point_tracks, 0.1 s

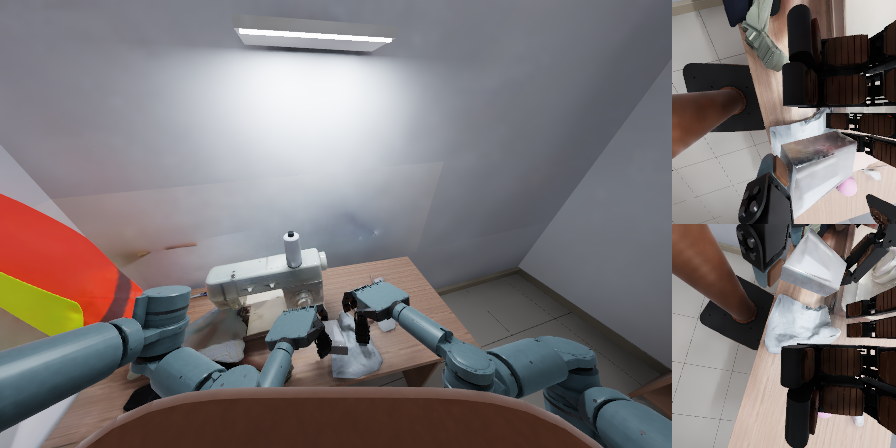R 70 285 525, -5 98 19, 4 19 -98, 100, tips -75 -57 119, -104 -171 114, -81 -184 110, -14 -82 61, 5 -92 52. L -41 329 528, 36 90 24, -26 -15 95, 70, tips -68 68 110, -94 164 114, -59 151 113, -12 82 59, 8 92 53. Base. Camera 711, -1 -84 -55
0: (364.3, 286.8, 0.502)
1: (357.7, 312.1, 0.584)
2: (365.2, 343.8, 0.466)
3: (-0.075, -0.057, 0.119)
4: (-0.104, -0.171, 0.114)
5: (-0.081, -0.184, 0.110)
6: (-0.014, -0.082, 0.061)
7: (0.005, -0.092, 0.052)
10: (304.7, 307.0, 0.500)
11: (318.9, 330.0, 0.571)
12: (324.8, 354.1, 0.485)
13: (-0.068, 0.068, 0.110)
14: (-0.094, 0.164, 0.114)
15: (-0.059, 0.151, 0.113)
16: (-0.012, 0.082, 0.059)
17: (0.008, 0.092, 0.053)
base: (0.000, 0.000, 0.000)

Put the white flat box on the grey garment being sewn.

0: (365.3, 286.4, 0.502)
1: (358.6, 311.9, 0.583)
2: (366.2, 343.2, 0.466)
6: (-0.014, -0.082, 0.062)
7: (0.005, -0.092, 0.053)
10: (304.7, 307.1, 0.500)
11: (318.9, 330.4, 0.570)
12: (324.6, 353.5, 0.487)
15: (-0.059, 0.150, 0.113)
17: (0.008, 0.092, 0.054)
base: (0.000, 0.000, -0.001)
